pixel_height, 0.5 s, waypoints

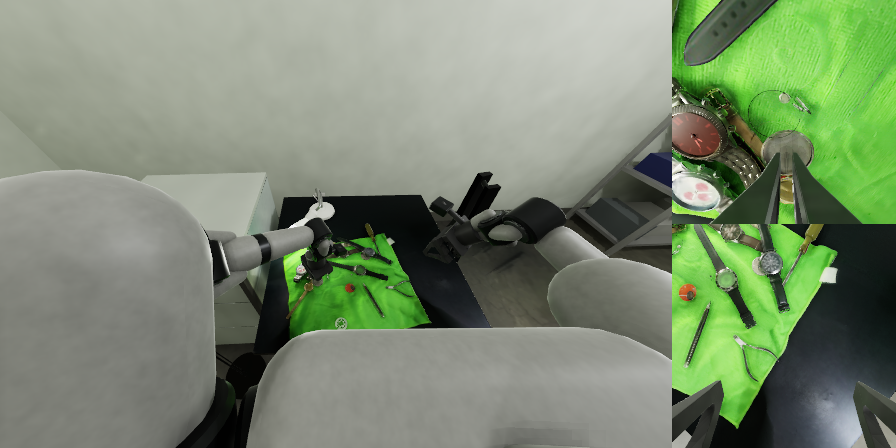R 281 468 384, -34 86 38, 74 -1 68, 89. L -65 653 386, 0 100 -1, 58 0 -81, 8. Base. Camera 678, 0 71 70, 100 0 0

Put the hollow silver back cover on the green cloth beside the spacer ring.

R436244210 L318279014500500500499 B500500500
